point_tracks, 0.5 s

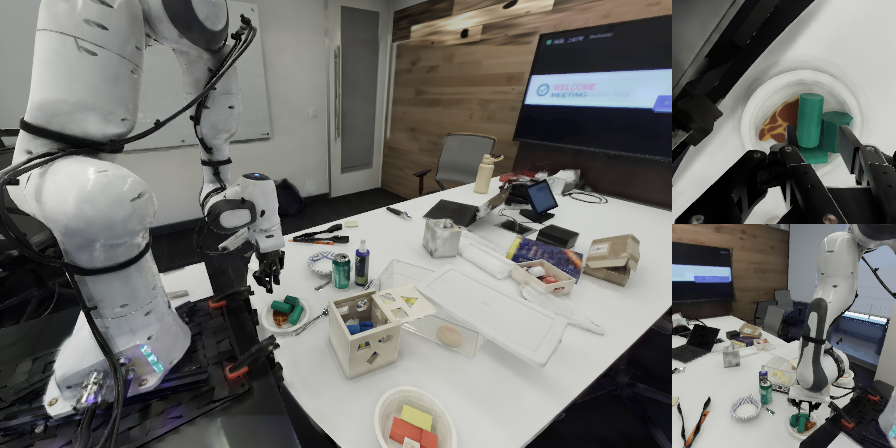R -193 188 825, 0 90 44, 33 -42 85, 38. Camera 649, 0 -90 -44
0: (268.4, 252.3, 0.772)
1: (267.6, 291.6, 0.801)
2: (277.6, 280.0, 0.850)

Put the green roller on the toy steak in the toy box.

0: (274.4, 257.5, 0.807)
1: (269.7, 297.2, 0.820)
2: (281.2, 286.8, 0.875)
